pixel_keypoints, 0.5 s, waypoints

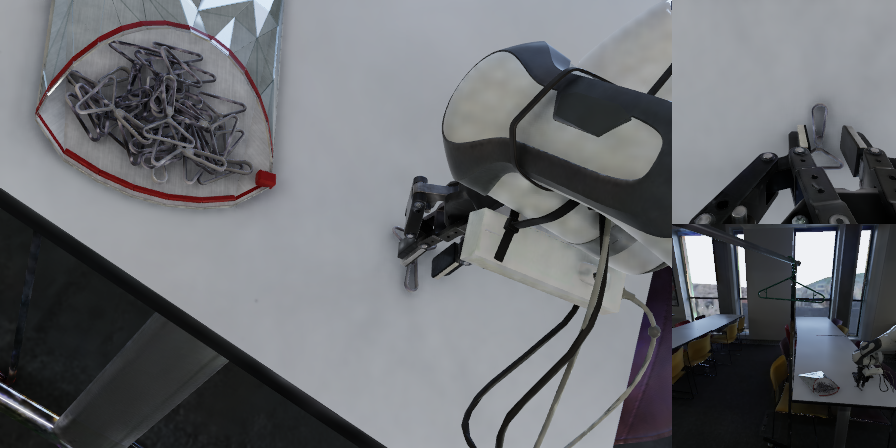R 81 31 907, -48 46 75, -87 -34 -35, 31. Camera 696, 47 -44 -76

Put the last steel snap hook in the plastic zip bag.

R661466514603567513561542515
